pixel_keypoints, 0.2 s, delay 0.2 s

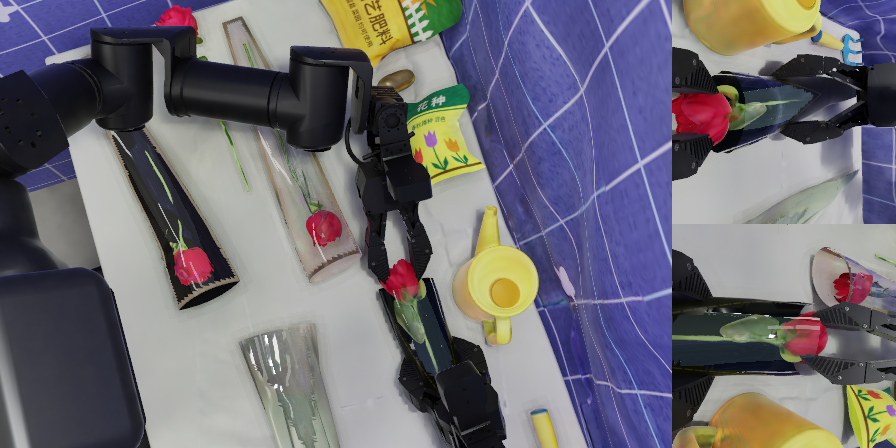R 139 188 1063, -23 -41 88, 93 -36 7, 64. L 95 72 1065, 17 86 47, -97 23 -6, 34. Camera 1106, 0 -19 -98

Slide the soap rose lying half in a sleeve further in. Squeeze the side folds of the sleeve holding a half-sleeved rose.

R627771500571709500619679500 L556474498553587499582577498
